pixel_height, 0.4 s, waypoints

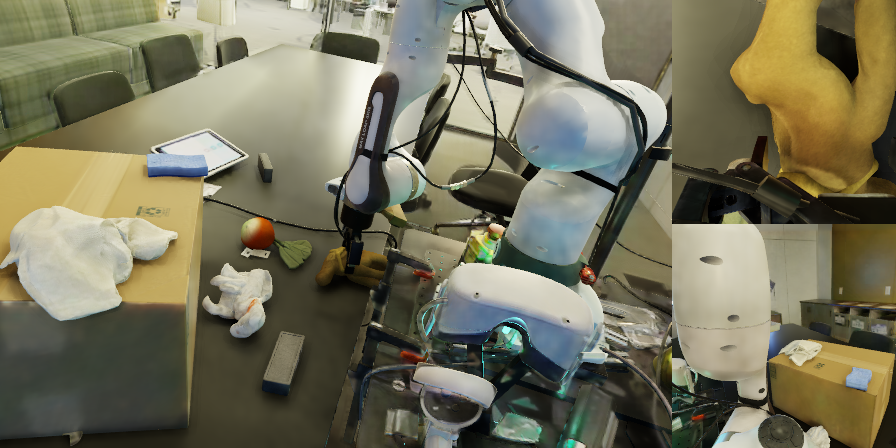R 130 649 921, -1 100 -1, 8 -1 -100, 85. Camera 690, 8 51 86, 99 -16 0

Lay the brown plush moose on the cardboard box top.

R346268021501499499500
